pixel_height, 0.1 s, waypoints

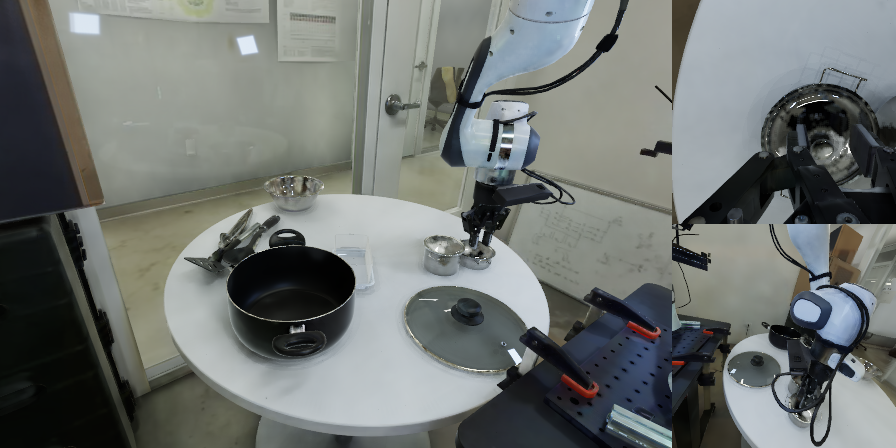R 377 451 803, 1 100 -3, -93 0 -36, 36. Camera 515, 1 45 89, 100 -3 0

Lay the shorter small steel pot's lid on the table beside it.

R477244053503500501500
